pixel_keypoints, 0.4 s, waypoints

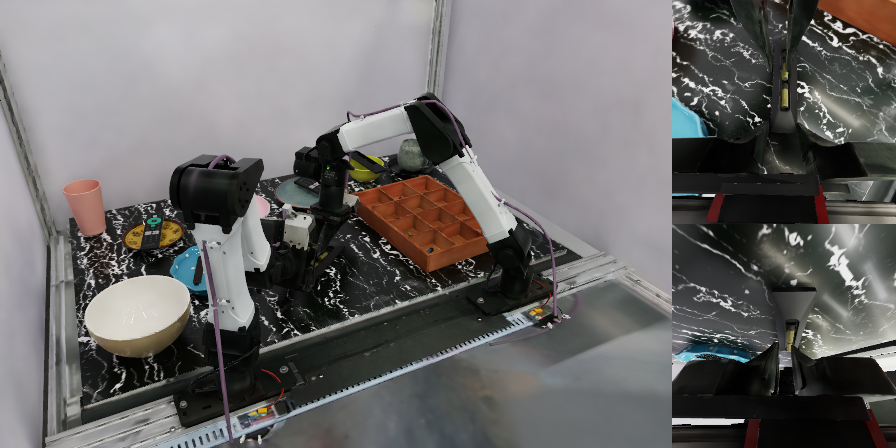R -37 49 1222, -11 94 33, 90 23 -37, 20. L -74 117 1153, 39 -1 92, 90 21 -38, 44. Camera 705, 0 -86 -51

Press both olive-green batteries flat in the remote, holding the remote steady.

R489458491482528492490531497 L440587500477583502458574498
